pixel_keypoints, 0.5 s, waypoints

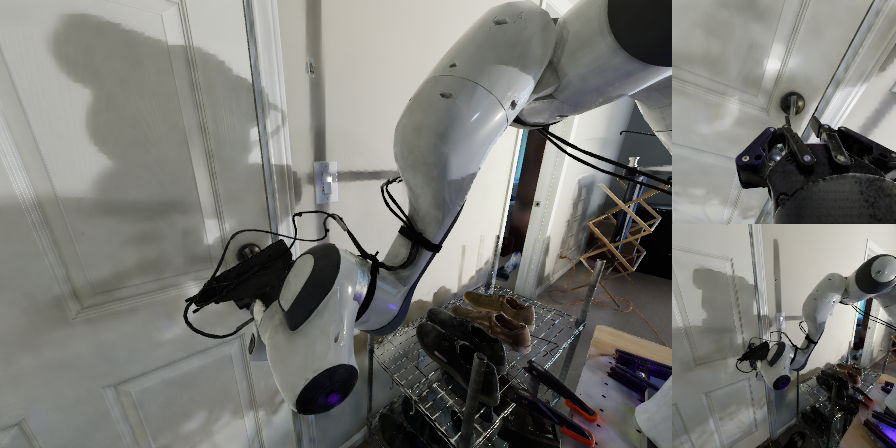R -181 107 501, -51 -18 84, 79 -49 37, 42. Camera 476, -4 -96 -26

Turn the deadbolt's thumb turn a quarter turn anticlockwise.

R433597504410572505431553499
